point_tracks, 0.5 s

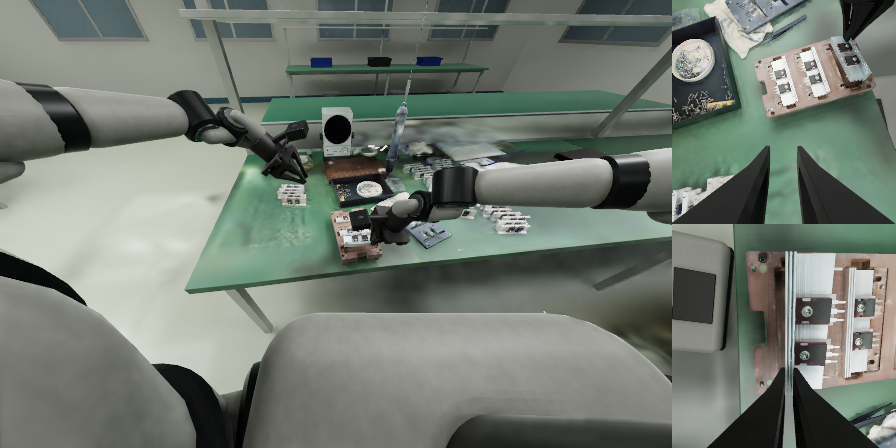R 105 47 516, -33 55 77, -15 -83 54, 5. L -89 -124 502, 66 50 56, -8 79 -61, 20. Base. Camera 475, 0 -70 -72
0: (399.9, 215.4, 0.424)
1: (375.3, 245.1, 0.510)
2: (372.9, 237.0, 0.523)
10: (263.3, 144.6, 0.435)
11: (301.3, 182.5, 0.490)
12: (304.0, 173.0, 0.514)
base: (0.000, 0.000, 0.000)

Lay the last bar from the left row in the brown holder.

0: (395.6, 218.0, 0.428)
1: (373.5, 246.2, 0.517)
2: (371.6, 239.8, 0.527)
10: (263.3, 144.6, 0.435)
11: (301.3, 182.6, 0.490)
12: (304.1, 173.0, 0.514)
base: (0.000, 0.000, 0.001)
